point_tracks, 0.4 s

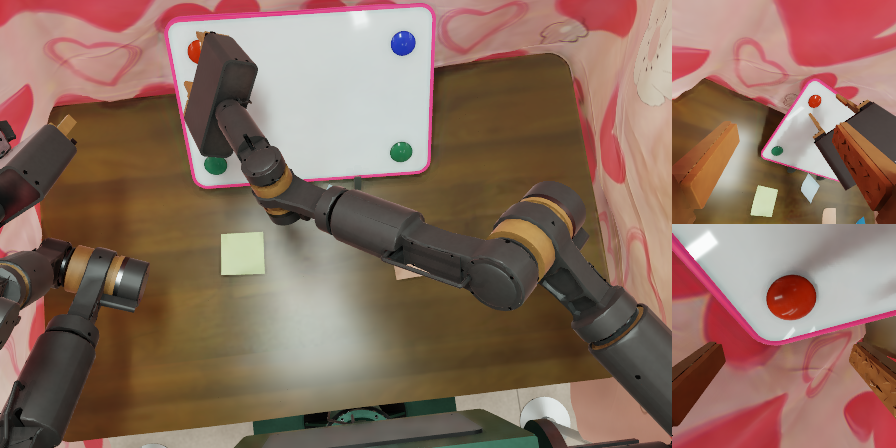R -206 -238 948, -43 -61 67, -34 79 50, 71. L -351 -109 791, 11 -63 77, 82 -38 -43, 53. Camera 1132, 0 -17 -98
0: (221.9, 101.6, 0.868)
1: (203.8, 33.5, 0.925)
2: (189.6, 90.3, 0.971)
10: (1.0, 193.0, 0.698)
11: (70.0, 122.2, 0.775)
12: (33.0, 148.4, 0.807)

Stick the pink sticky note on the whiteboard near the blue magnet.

0: (221.3, 101.8, 0.861)
1: (203.3, 32.6, 0.918)
2: (188.5, 90.1, 0.964)
10: (1.1, 192.9, 0.698)
11: (69.9, 122.3, 0.776)
12: (33.3, 148.3, 0.807)
